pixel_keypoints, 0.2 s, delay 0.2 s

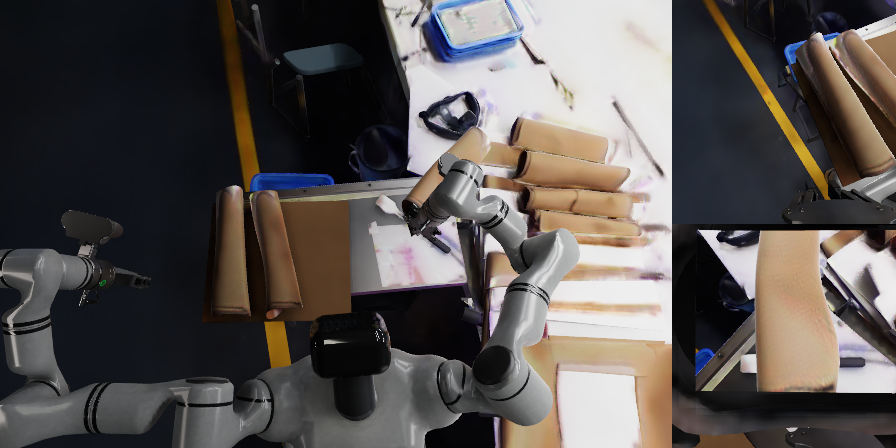R 198 16 1072, -4 25 97, 74 65 -14, 4. L -424 120 967, 9 17 98, 94 30 -14, 19. Camera 1139, -2 -37 -93

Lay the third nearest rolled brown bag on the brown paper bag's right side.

R549530475537546475543550478 L274577500316587499298577500
